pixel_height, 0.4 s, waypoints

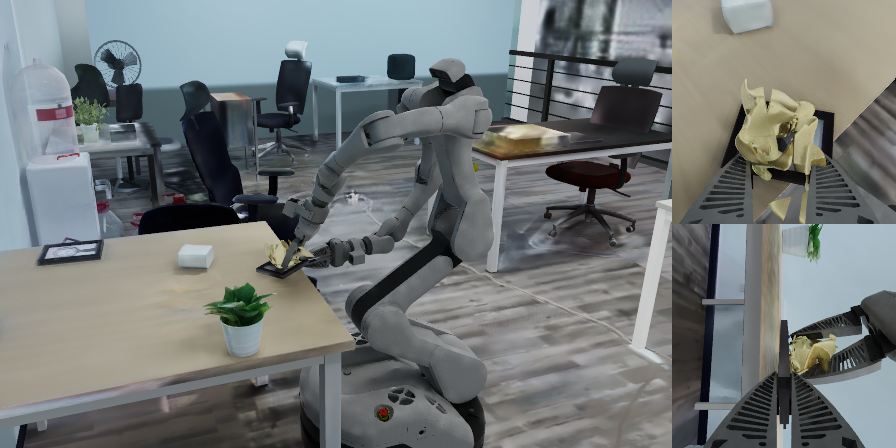R -112 839 1919, -85 0 -52, 0 -100 0, 15. L -154 811 1868, -41 90 16, 35 -1 94, 80. Base. Camera 846, 0 34 94, 100 0 0

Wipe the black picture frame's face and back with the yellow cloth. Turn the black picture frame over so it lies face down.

R304261007500500499485 L284262035499499501497 B500500500
